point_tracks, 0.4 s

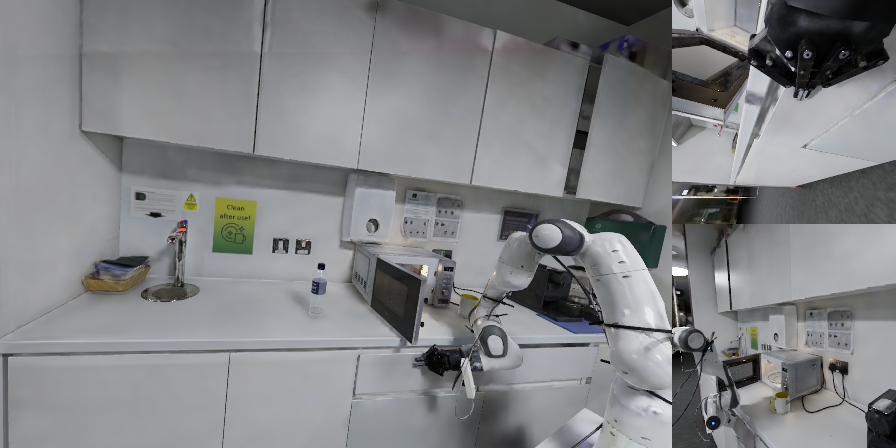R 313 526 1013, -94 21 28, 27 94 19, 0. Camera 498, 12 -99 -10
0: (451.1, 359.7, 0.979)
1: (417.3, 359.5, 1.011)
2: (418.4, 363.9, 1.014)

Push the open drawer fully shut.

0: (449.9, 359.8, 0.996)
1: (416.5, 357.7, 1.033)
2: (417.5, 362.0, 1.037)
